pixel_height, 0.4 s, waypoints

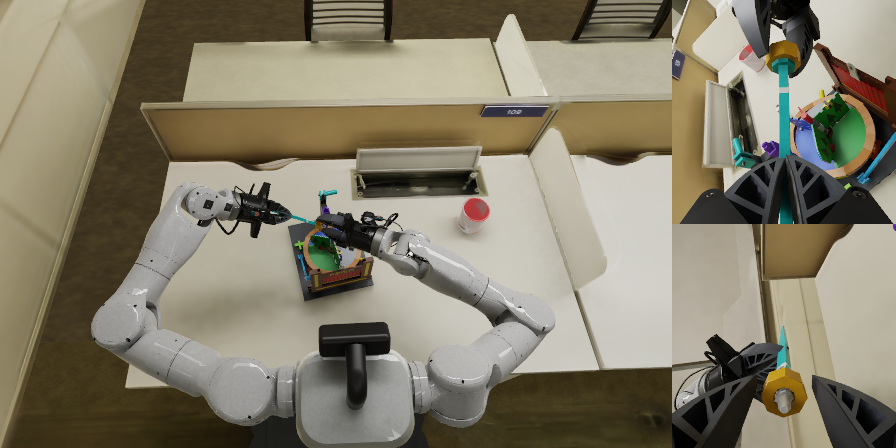R -31 976 535, -89 16 42, 12 98 -13, 42. L -122 987 573, 76 61 20, -25 56 -79, 8. Camera 1272, 1 87 48, 100 -1 0

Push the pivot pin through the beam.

R335228296513499496501 L288216285500499499492
